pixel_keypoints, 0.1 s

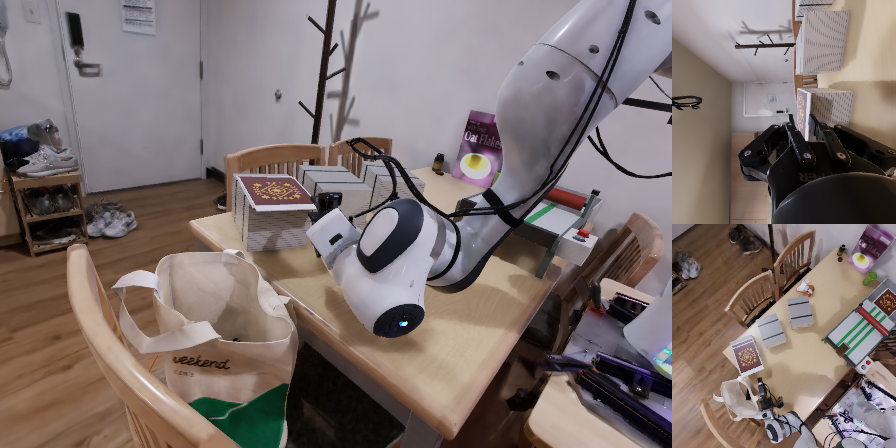R -42 -33 727, -36 -46 81, -18 89 42, 31. Camera 439, 15 -89 -42

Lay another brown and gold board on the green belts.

R488529518469471516466500513
